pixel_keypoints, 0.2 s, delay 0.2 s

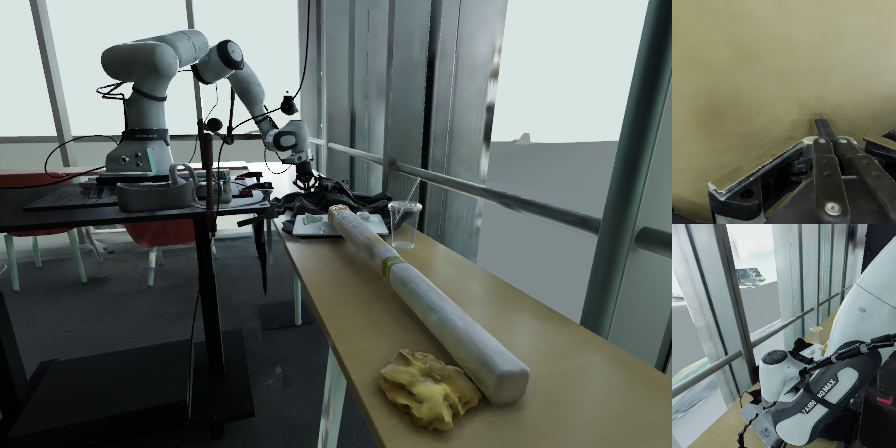R -133 -136 1729, 13 94 31, 97 -18 14, 0. Camera 372, 0 -96 -28

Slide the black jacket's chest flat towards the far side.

R466417498469455498471455497
